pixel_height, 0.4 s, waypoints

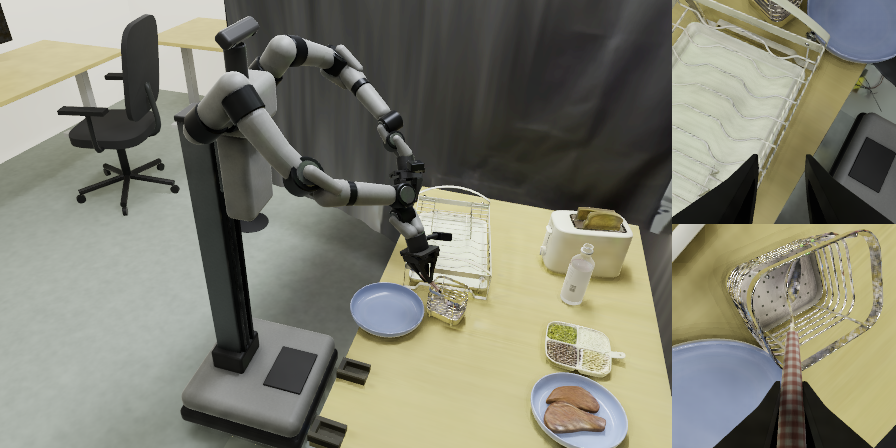R 254 948 1117, 30 90 -32, 50 -44 -75, 13. L 234 865 1401, 13 78 -61, -98 0 -21, 29. Base. Camera 1076, 0 56 83, 100 0 0

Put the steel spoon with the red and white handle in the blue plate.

R418248232513496490487 L411199211500500500501 B500500500
